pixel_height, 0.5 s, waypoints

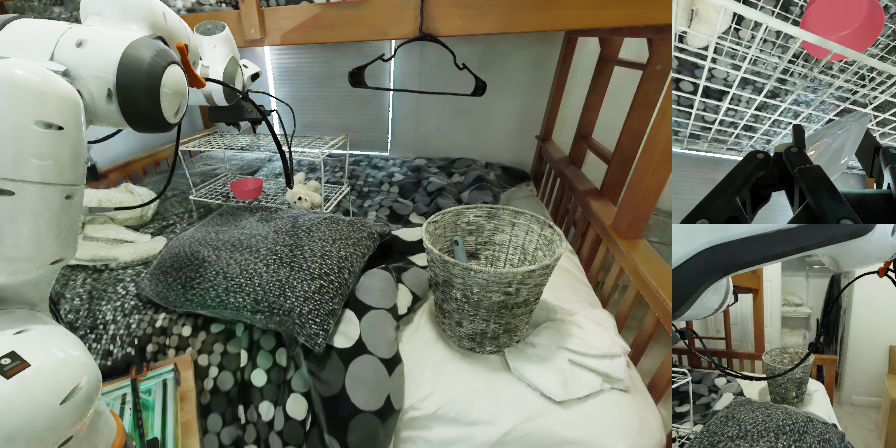R -294 235 1053, -5 80 60, -100 -2 -5, 42. Camera 623, -3 49 87, 100 5 0

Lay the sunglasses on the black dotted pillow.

R258140400502472498461
